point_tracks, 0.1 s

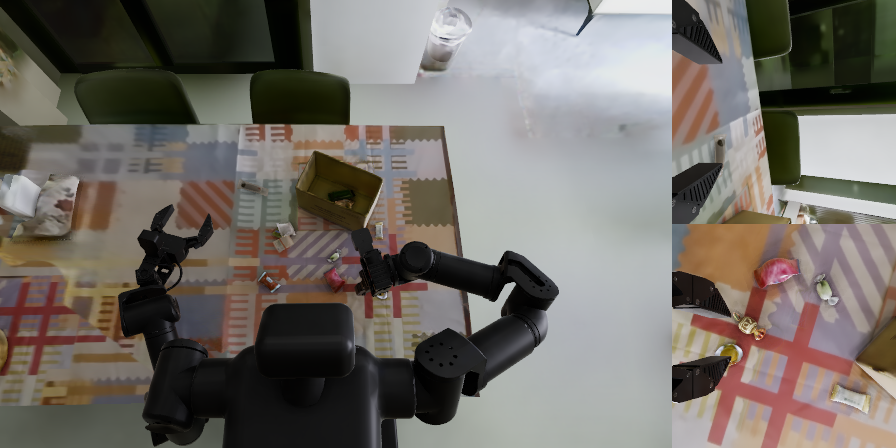R 107 189 1178, 0 34 94, 95 -29 10, 48. L -417 -49 1167, 22 -78 58, 97 24 -5, 108. Camera 1237, 1 -34 -94
0: (376.0, 279.3, 1.065)
1: (361.4, 291.4, 1.175)
2: (383.0, 284.3, 1.182)
10: (174.9, 240.5, 1.098)
11: (214.5, 212.6, 1.164)
12: (173.0, 202.3, 1.171)

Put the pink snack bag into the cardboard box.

0: (352.1, 271.5, 1.069)
1: (338.5, 286.2, 1.177)
2: (361.9, 274.5, 1.189)
